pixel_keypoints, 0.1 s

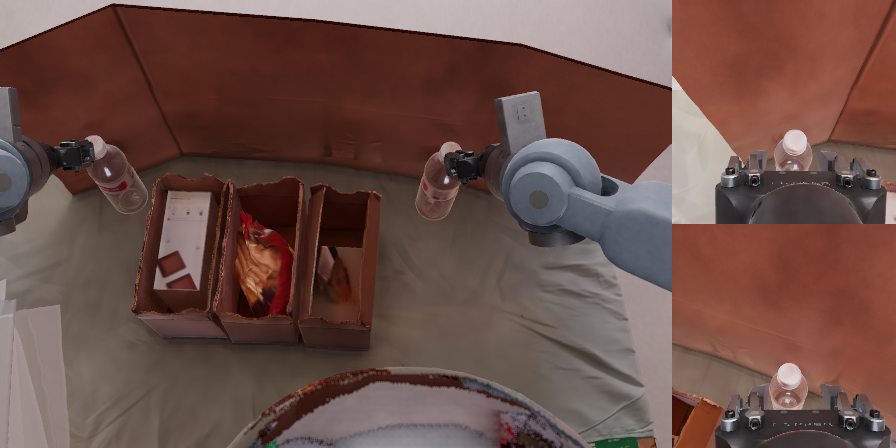R 188 -100 993, -10 -20 97, 98 -20 6, 54. L -378 -105 997, -4 -20 98, 100 -6 3, 54. Camera 1186, 0 -35 -94

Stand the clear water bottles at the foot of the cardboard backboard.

R659410491608401492654387492 L206403492265386492210390493
